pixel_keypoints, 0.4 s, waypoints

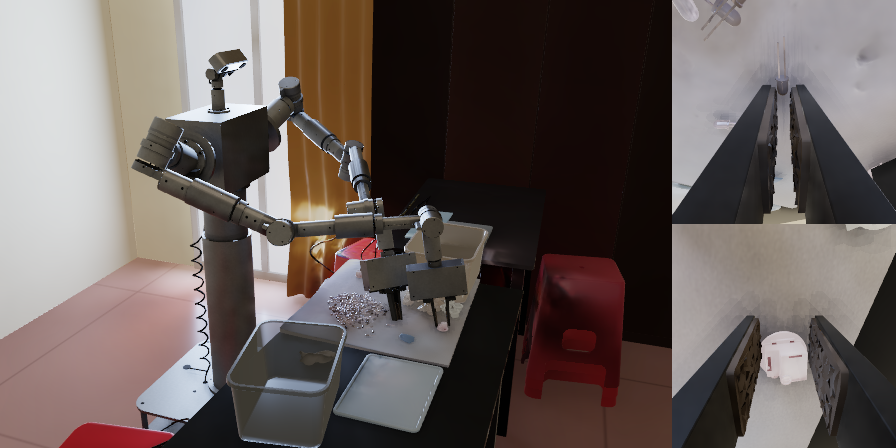R 281 255 1707, 17 93 32, 98 -13 -14, 24. L 164 247 1741, 15 99 -3, 92 -13 36, 6. Camera 843, 0 -94 -34

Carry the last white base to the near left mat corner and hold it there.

R600582500599644500612642500 L552571500562635499556637501
